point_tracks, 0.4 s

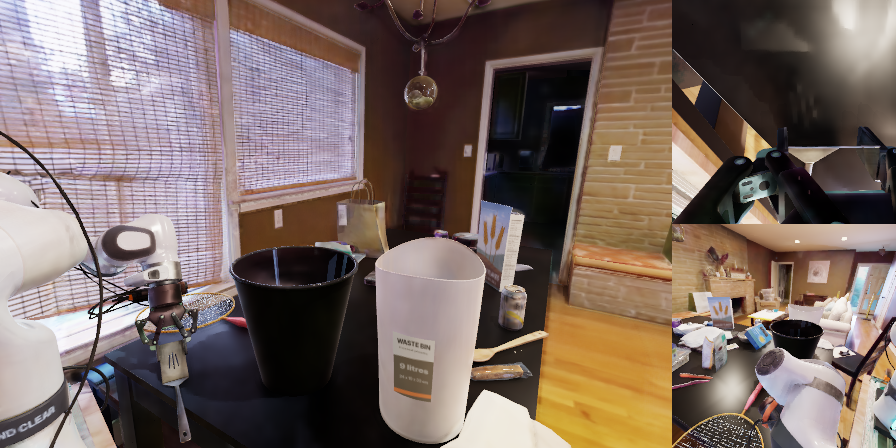R -392 311 827, 23 95 -21, 87 -10 49, 55. Camera 517, 0 -98 -21
0: (166.1, 303.9, 0.852)
1: (154.6, 358.6, 0.809)
2: (189.0, 349.7, 0.846)

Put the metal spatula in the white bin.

0: (164.7, 269.5, 0.828)
1: (162.5, 321.9, 0.793)
2: (179.0, 318.4, 0.810)
